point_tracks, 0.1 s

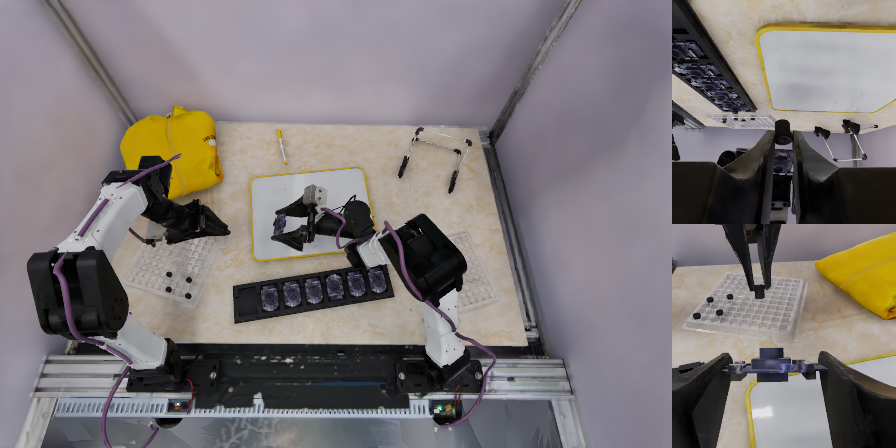R -138 1 882, -99 -13 -8, 8 -88 47, 64. L -278 15 884, 42 39 82, -14 -86 48, 13. Camera 931, 2 -46 -89
0: (327.9, 230.7, 0.891)
1: (275.6, 240.2, 0.862)
2: (280.9, 209.2, 0.902)
10: (182.3, 209.2, 0.786)
11: (220.4, 224.5, 0.892)
12: (220.2, 236.3, 0.876)

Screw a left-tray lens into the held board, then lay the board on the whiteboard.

0: (327.9, 230.8, 0.891)
1: (277.0, 232.5, 0.871)
2: (279.7, 216.6, 0.892)
10: (197.4, 195.4, 0.772)
11: (245.6, 213.8, 0.853)
12: (245.3, 220.6, 0.841)
